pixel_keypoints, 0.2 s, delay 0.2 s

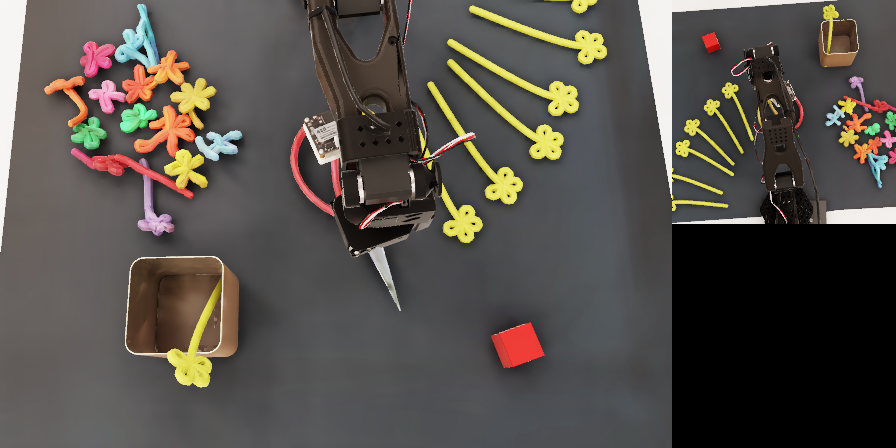R 27 12 551, 0 23 97, 93 -35 9, 16. Camera 561, 0 -24 -97

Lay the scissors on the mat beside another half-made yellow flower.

R542473526523531522543519519
